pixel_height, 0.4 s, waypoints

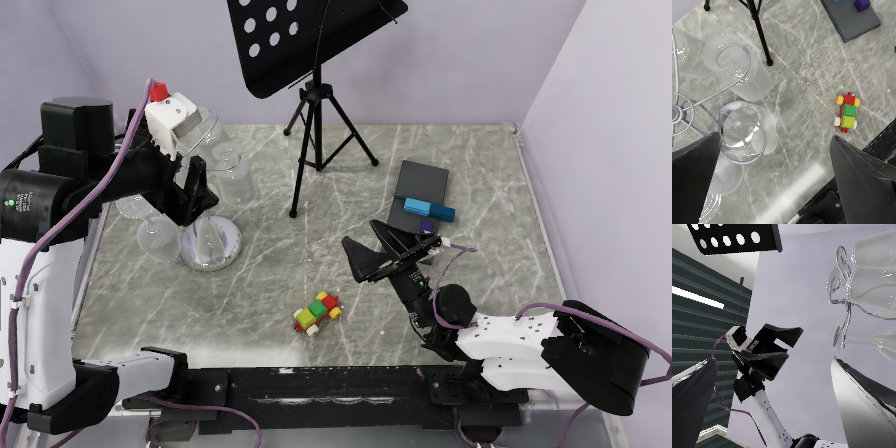R 63 662 384, -49 -38 79, -45 88 14, 90. L -206 539 404, 54 55 64, 75 4 -66, 89. Camera 966, 2 85 52, 100 -2 0

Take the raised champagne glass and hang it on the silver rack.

R365233304501499500501 L189187425493495502501
